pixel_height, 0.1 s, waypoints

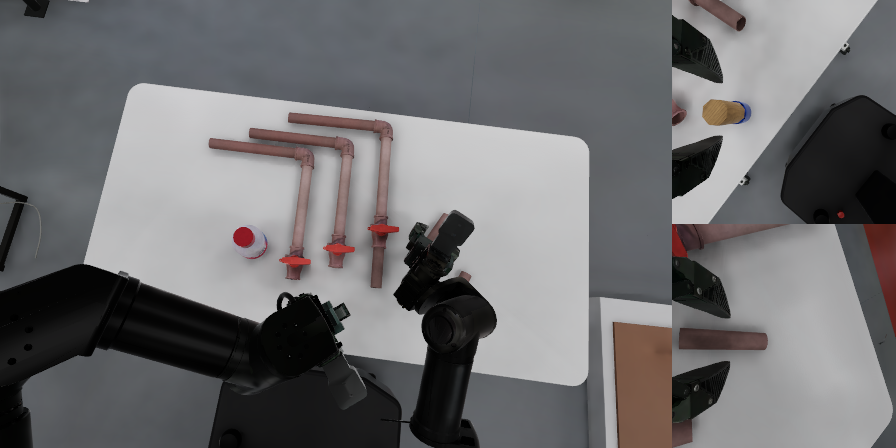R 231 910 166, 34 80 49, 82 0 -57, 50. L -29 847 -27, 1 100 0, -87 1 -49, 60. Camera 964, 0 98 21, 100 0 0

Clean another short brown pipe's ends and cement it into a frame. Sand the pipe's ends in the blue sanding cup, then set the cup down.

R437236052500501500501 L320325117500504501501
